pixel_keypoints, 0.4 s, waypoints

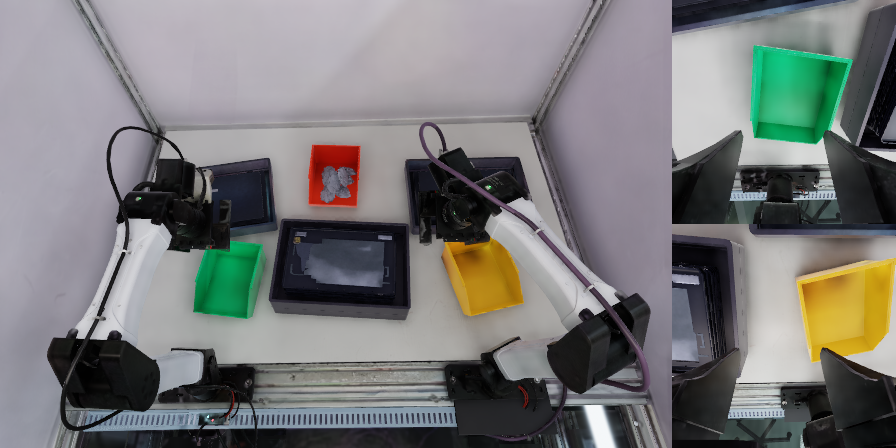R 229 29 870, 4 13 99, 100 -3 -4, 79. L -273 44 888, 3 13 99, 100 -2 -3, 79. Camera 953, -3 -52 -85

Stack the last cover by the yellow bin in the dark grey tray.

done
